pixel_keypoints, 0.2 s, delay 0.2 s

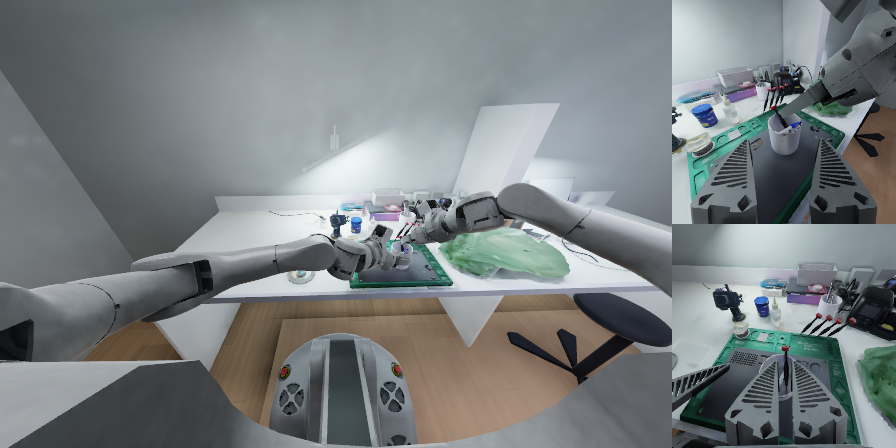R 282 68 750, -15 29 95, 98 -10 19, 23. L 215 112 706, 57 11 81, 75 33 -57, 117. Base. Camera 577, 0 -87 -50

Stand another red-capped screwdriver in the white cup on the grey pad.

R591513478565524479578522483 L545546500575558495540532504 B500500500
